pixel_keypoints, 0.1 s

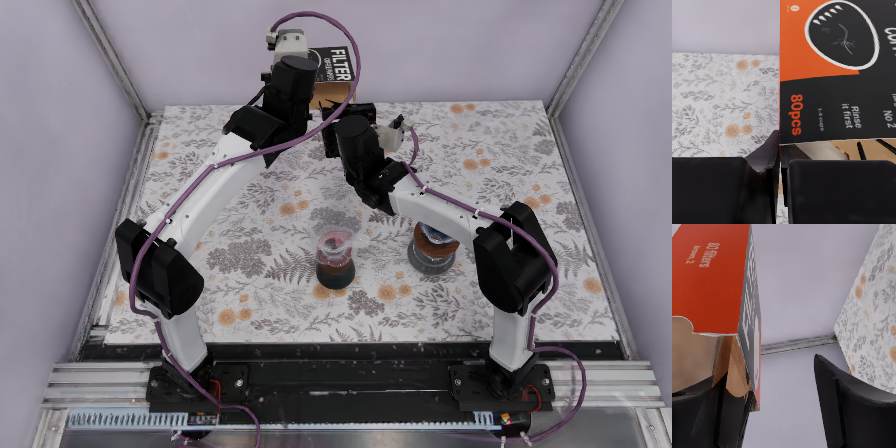R -18 -223 913, -15 -74 66, 5 66 75, 54. L -95 -245 873, -11 -62 78, 99 -6 10, 2. Camera 953, -2 -51 -86

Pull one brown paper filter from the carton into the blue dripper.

R500393484490314487492357483 L454353498455309496447311497
